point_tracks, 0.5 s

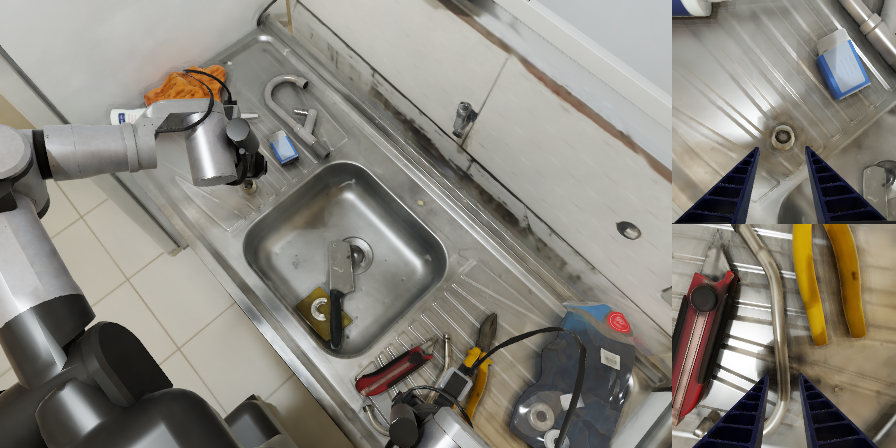R 160 351 834, 16 15 97, 79 58 -22, 31. L -196 -106 958, -1 2 100, 100 -3 1, 48. Camera 925, 0 -36 -93
0: (424.5, 434.1, 0.717)
1: (411.2, 405.5, 0.839)
2: (434.1, 423.9, 0.828)
10: (231.0, 165.8, 0.838)
11: (259.6, 173.6, 0.958)
12: (227.5, 174.6, 0.958)

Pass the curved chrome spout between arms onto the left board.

0: (423.9, 432.7, 0.724)
1: (411.0, 404.5, 0.847)
2: (433.5, 422.6, 0.836)
10: (230.7, 164.5, 0.833)
11: (259.7, 172.5, 0.954)
12: (227.2, 173.6, 0.953)
